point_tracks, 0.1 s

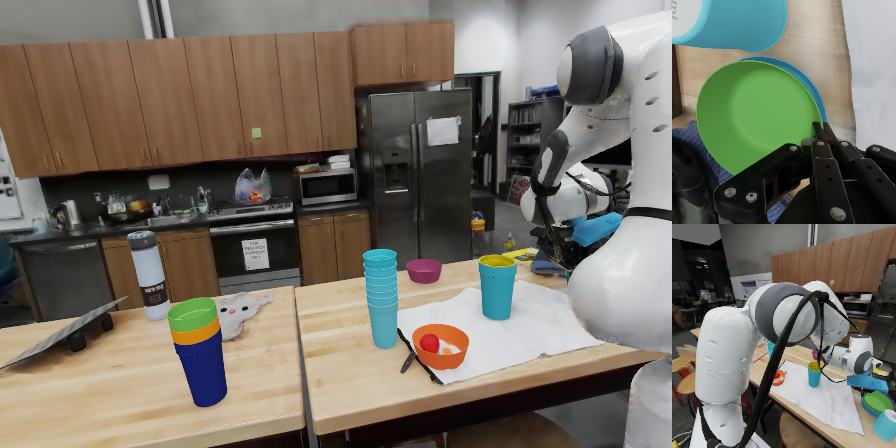R 664 139 959, 33 89 30, -90 39 -17, 3. Camera 491, -9 -97 -24
0: (568.5, 235.7, 0.923)
1: (577.4, 272.0, 0.961)
2: (570.8, 275.5, 0.957)

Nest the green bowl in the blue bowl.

0: (568.6, 234.3, 0.920)
1: (580.9, 269.1, 0.960)
2: (568.1, 276.0, 0.952)
